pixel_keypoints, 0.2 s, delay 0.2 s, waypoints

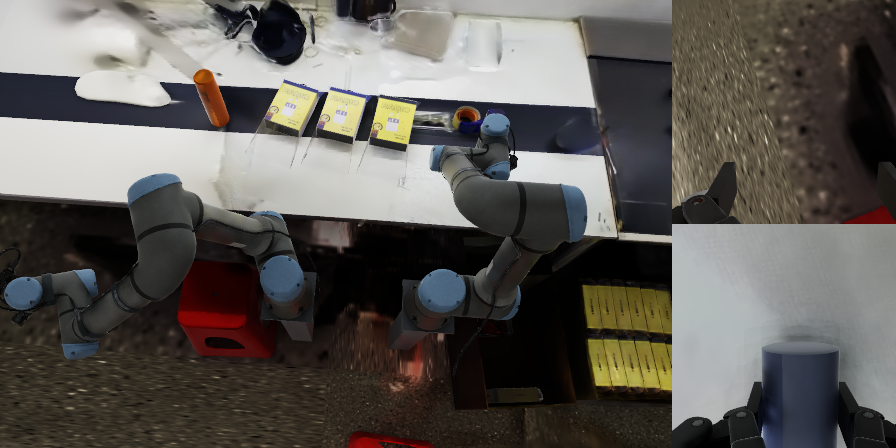R 483 -149 1612, 10 43 90, -56 77 -31, 47. L -877 227 1377, -46 21 87, 39 -83 40, 88. Camera 1475, 0 -37 -93

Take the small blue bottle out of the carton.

R646406501642432497639440505 L198611500214591500190640500
